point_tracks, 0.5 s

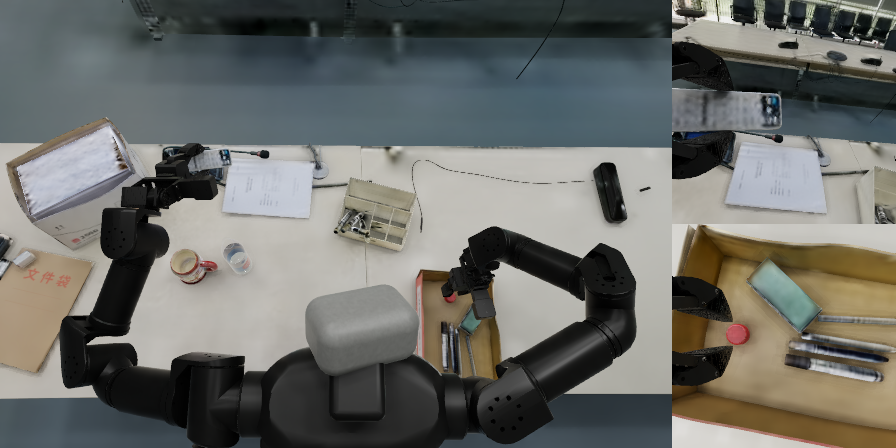R 358 212 1280, 0 46 89, -99 12 -7, 29. L -342 -167 1094, 23 -45 86, 7 89 44, 48. Camera 1311, 2 -38 -92
0: (464.5, 280.4, 1.173)
1: (461.5, 292.7, 1.281)
2: (445.7, 294.8, 1.278)
10: (178.7, 175.7, 0.990)
11: (207.0, 172.2, 1.109)
12: (201.6, 147.0, 1.079)

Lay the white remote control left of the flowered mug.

0: (464.4, 280.4, 1.173)
1: (461.4, 292.7, 1.281)
2: (445.8, 294.8, 1.278)
10: (143.0, 229.3, 1.121)
11: (167.9, 221.2, 1.238)
12: (161.9, 215.1, 1.235)
